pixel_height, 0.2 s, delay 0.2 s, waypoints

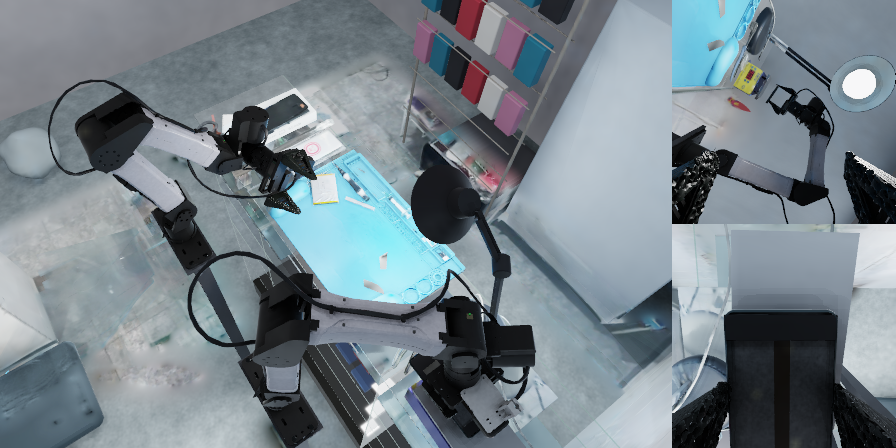R 222 888 201, 19 96 -19, -83 6 -55, 74. L -70 868 619, 74 9 -67, 39 -86 32, 93. Camera 1038, 0 85 53, 100 0 0

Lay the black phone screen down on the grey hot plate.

R470409140493501504484 L303194170501500501501
